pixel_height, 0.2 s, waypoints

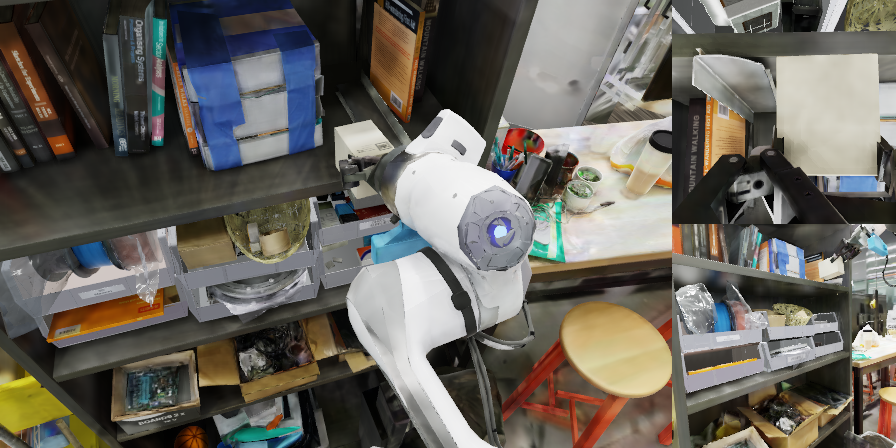R 53 469 542, -24 50 83, -96 -2 -26, 58. Camera 1329, 0 75 66, 100 0 0

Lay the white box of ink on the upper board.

R359144835505501503462
